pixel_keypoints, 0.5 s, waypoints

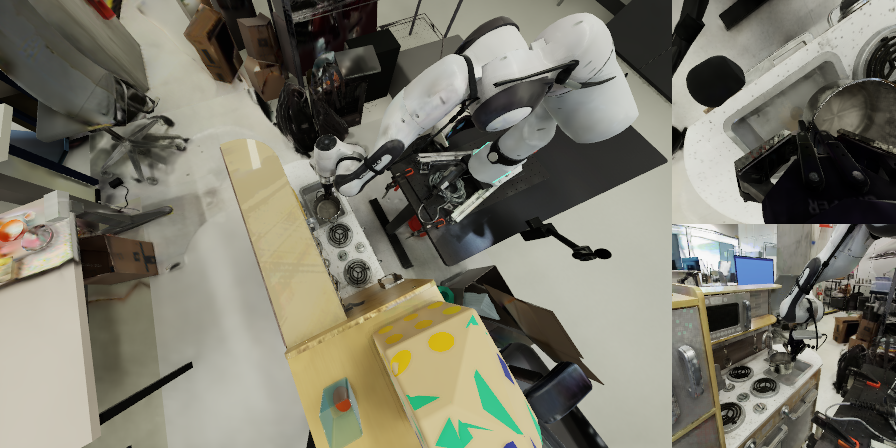R -34 -138 912, -1 35 94, -13 93 -34, 6. Camera 986, -1 -27 -96

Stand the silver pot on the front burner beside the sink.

R503461459503477462503481467
